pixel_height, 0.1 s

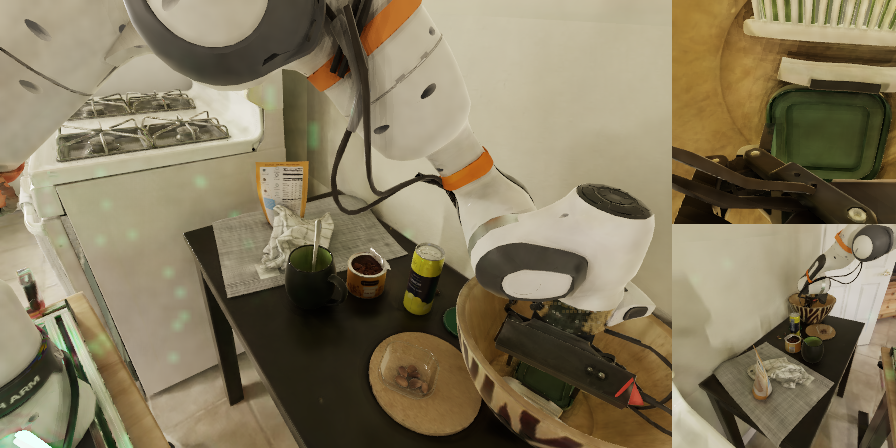R 357 493 337, 17 98 5, -75 9 65, 89. Camera 519, 3 53 85, 100 -5 0

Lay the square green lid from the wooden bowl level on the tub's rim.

R540380023498499499499
